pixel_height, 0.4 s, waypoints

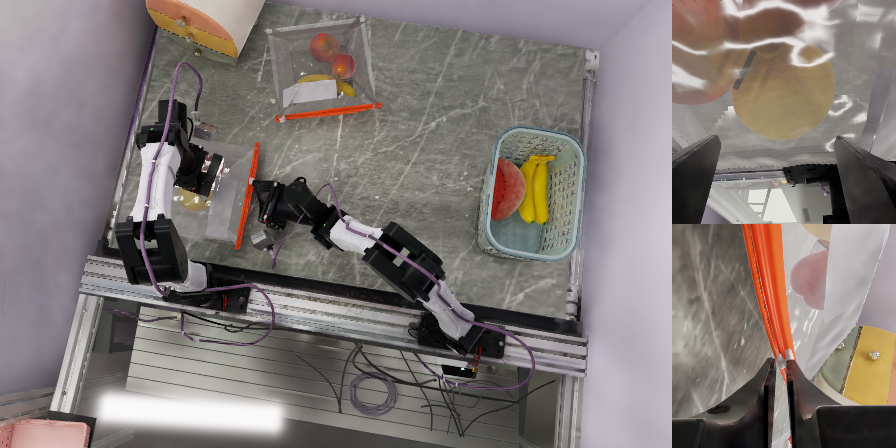R -184 1326 354, -87 41 27, -39 -91 15, 10. L -336 1281 337, 0 100 -1, 95 0 -31, 83. Camera 1371, 0 98 20, 100 0 0

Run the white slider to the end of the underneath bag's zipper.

R251219045497493499493 L191186079506498496501
